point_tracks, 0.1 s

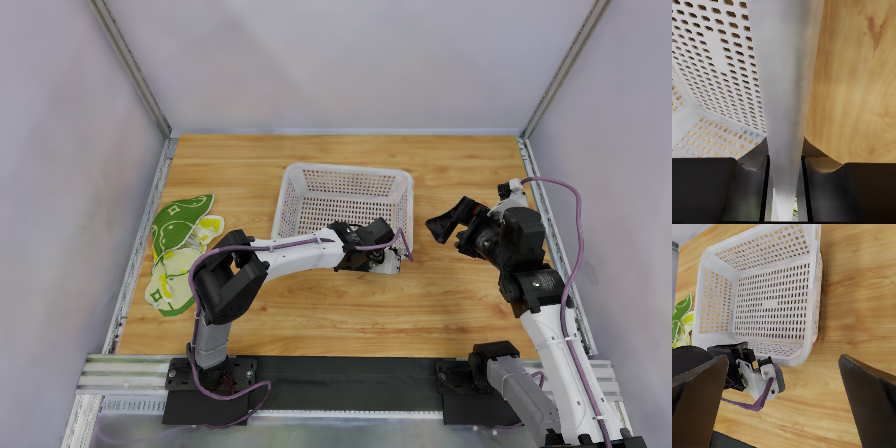R 236 8 841, -32 -50 81, 82 27 50, 91. L 11 74 1008, 5 6 100, -9 99 -6, 11. Camera 975, -1 -51 -86
0: (482.8, 260.2, 0.744)
1: (429.2, 220.5, 0.813)
2: (465.3, 234.6, 0.868)
10: (338.2, 253.5, 0.888)
11: (339.7, 259.2, 1.007)
12: (340.7, 247.0, 1.009)

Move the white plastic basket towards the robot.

0: (482.8, 260.2, 0.744)
1: (429.2, 220.4, 0.813)
2: (465.3, 234.6, 0.868)
10: (339.0, 254.8, 0.891)
11: (340.2, 256.5, 1.011)
12: (340.7, 248.6, 1.011)
